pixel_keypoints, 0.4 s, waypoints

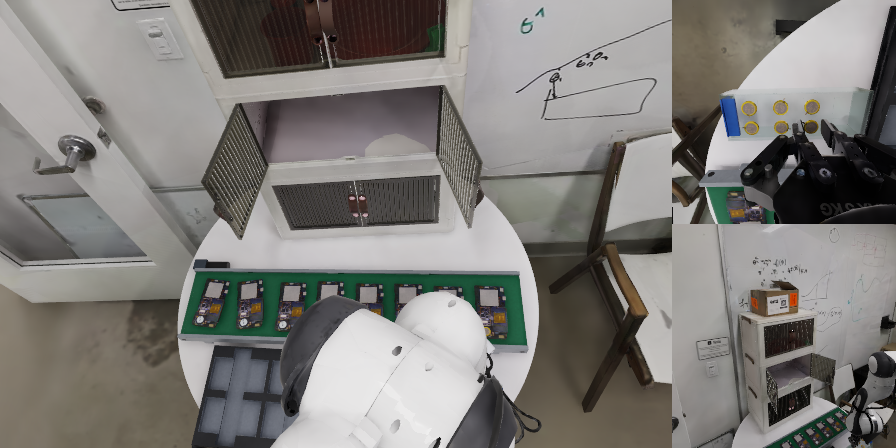R 233 357 1062, 15 52 84, -98 1 17, 30. Camera 1166, -15 -52 -84

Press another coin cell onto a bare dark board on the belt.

R610726502612749505603748500
